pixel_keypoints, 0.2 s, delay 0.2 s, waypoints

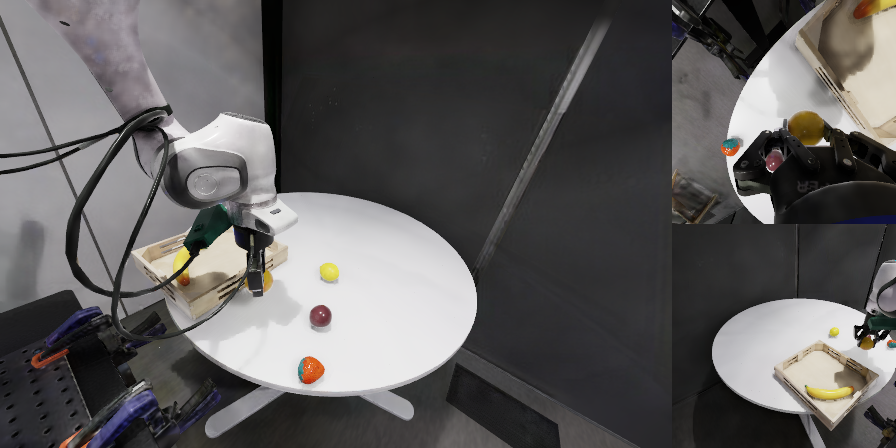R -175 134 538, -10 87 48, -22 -49 84, 54. Camera 476, 11 -88 -47

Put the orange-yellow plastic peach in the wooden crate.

R417518485419594516420579454
